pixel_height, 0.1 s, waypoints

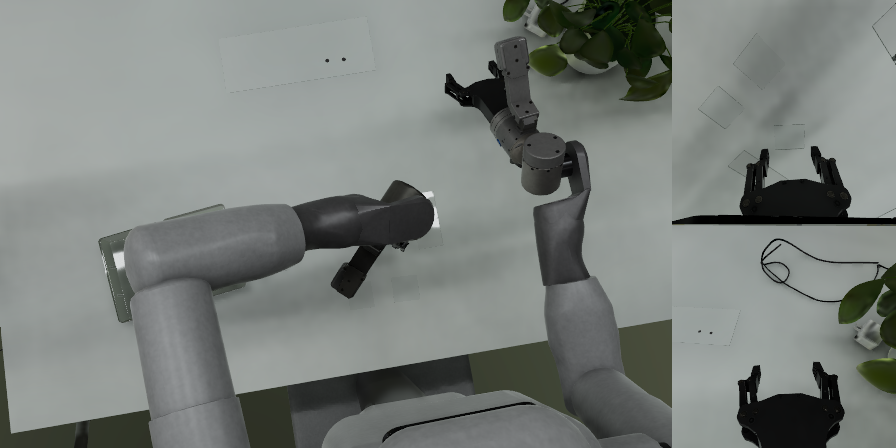R 240 1017 397, -25 58 77, 95 2 30, 72. L 85 1083 123, -1 100 0, -83 0 56, 58. Camera 1131, 0 99 13, 100 0 0

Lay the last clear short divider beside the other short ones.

L382233047500500500501
